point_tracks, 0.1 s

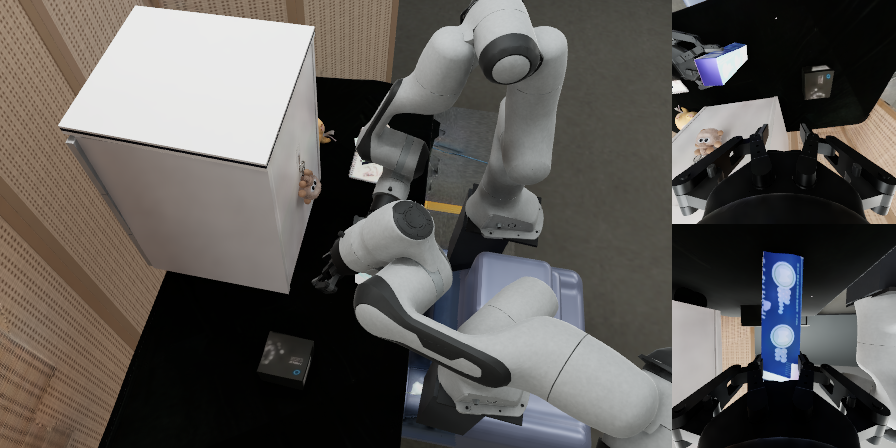R 83 76 1327, -34 87 -35, 94 30 -18, 46. L -24 95 1091, -44 31 84, -36 80 -48, 50. Camera 1317, 0 -52 -85
0: (383.8, 212.9, 1.369)
1: (356.6, 250.3, 1.333)
2: (381.4, 258.3, 1.321)
10: (351.2, 254.8, 0.990)
11: (317.9, 284.5, 1.075)
12: (330.3, 255.9, 1.108)

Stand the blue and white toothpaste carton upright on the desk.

0: (383.7, 213.0, 1.369)
1: (358.3, 250.8, 1.332)
2: (379.4, 257.7, 1.322)
10: (351.2, 254.8, 0.990)
11: (317.9, 284.5, 1.075)
12: (330.4, 255.9, 1.108)
